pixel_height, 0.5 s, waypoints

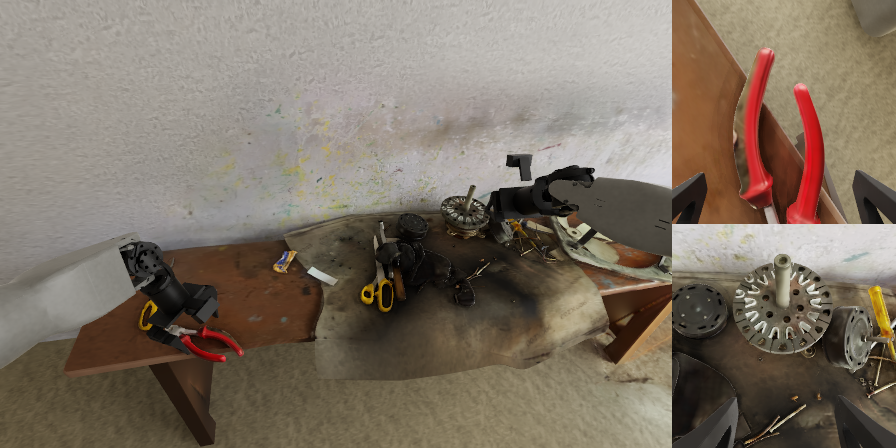R 385 497 598, -8 74 66, 99 0 11, 59. L -288 639 365, 31 94 -15, -42 0 -91, 89. Base. Camera 693, 0 67 74, 100 0 0

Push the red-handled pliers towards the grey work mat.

R501208196500500500501 L206340016501500500501 B500500500
